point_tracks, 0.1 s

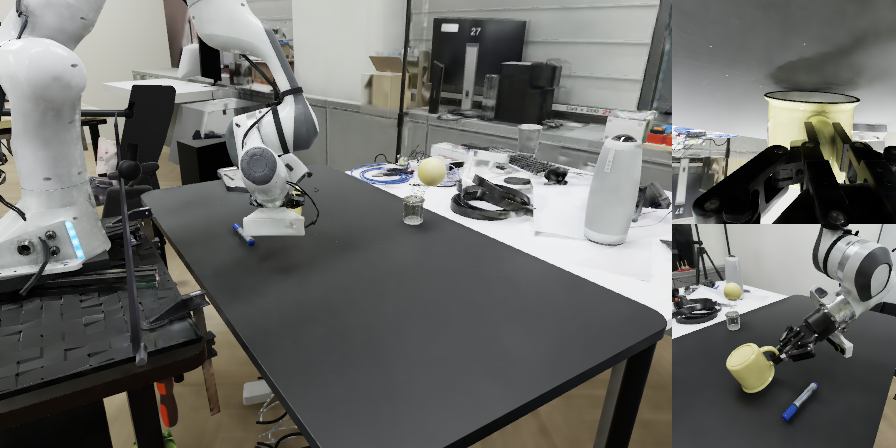R -139 -44 1249, 2 20 98, -100 -1 2, 17. Camera 492, -1 -93 -37
0: (274.7, 194.4, 1.132)
1: (288.6, 206.8, 1.249)
2: (274.0, 206.7, 1.249)

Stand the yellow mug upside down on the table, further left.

0: (275.2, 195.4, 1.131)
1: (285.7, 207.7, 1.249)
2: (277.9, 207.7, 1.249)
